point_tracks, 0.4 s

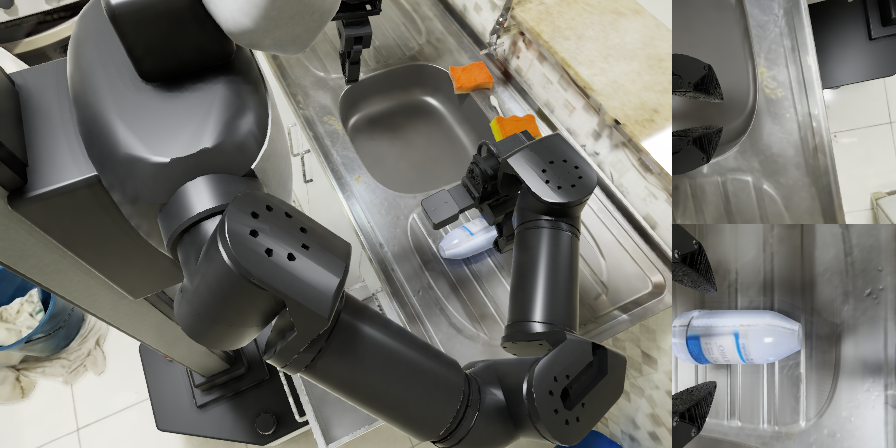R 285 8 848, 16 39 91, -41 -81 42, 86. L 26 -333 986, -6 39 92, -21 -90 37, 22. Camera 819, 0 -46 -89
0: (492.3, 201.3, 0.739)
1: (497.5, 250.6, 0.826)
2: (467.7, 206.5, 0.870)
10: (352.6, 35.2, 0.876)
11: (345.4, 69.7, 0.994)
12: (349.6, 84.3, 0.978)

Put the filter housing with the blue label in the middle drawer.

0: (485.7, 212.6, 0.771)
1: (485.6, 250.6, 0.866)
2: (467.9, 223.9, 0.894)
10: (352.5, 35.2, 0.876)
11: (345.3, 69.6, 0.994)
12: (349.5, 84.4, 0.978)
